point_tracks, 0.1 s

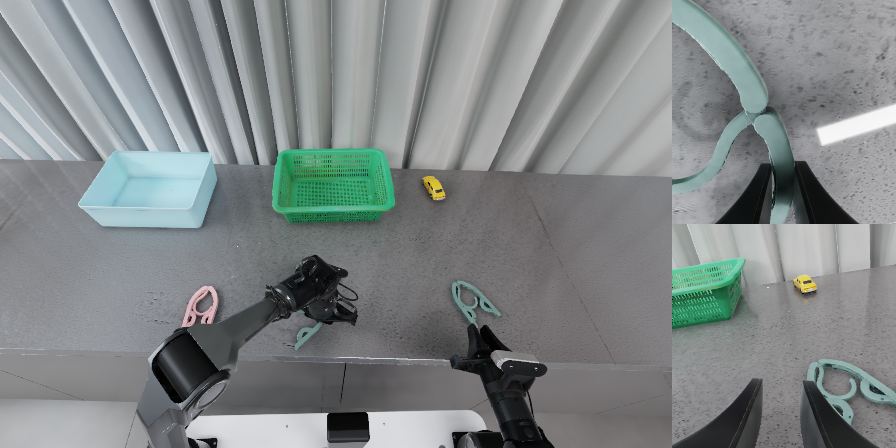R 293 221 676, -4 -66 75, 98 14 17, 22. L -32 225 786, 0 60 80, 95 26 -19, 12. Camera 788, 2 -63 -78
0: (503.4, 392.4, 0.586)
1: (469.6, 330.6, 0.672)
2: (488.1, 332.4, 0.680)
10: (321.1, 296.9, 0.690)
11: (328.9, 320.3, 0.783)
12: (316.5, 316.2, 0.789)

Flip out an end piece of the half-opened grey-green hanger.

0: (503.6, 371.0, 0.569)
1: (467.6, 317.3, 0.668)
2: (475.0, 319.6, 0.674)
10: (323.4, 302.2, 0.687)
11: (326.6, 325.5, 0.779)
12: (321.3, 319.1, 0.788)
